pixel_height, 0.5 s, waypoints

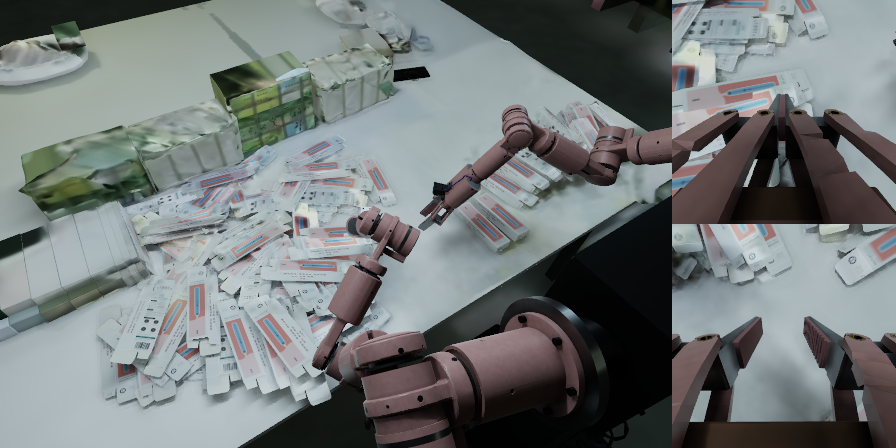R 242 892 762, -48 87 3, 22 9 97, 46. L 74 884 707, 3 82 57, 100 1 -7, 0. Camera 962, 0 77 64, 100 0 0

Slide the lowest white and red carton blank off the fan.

R385213071511463530499 L364233079500500500500
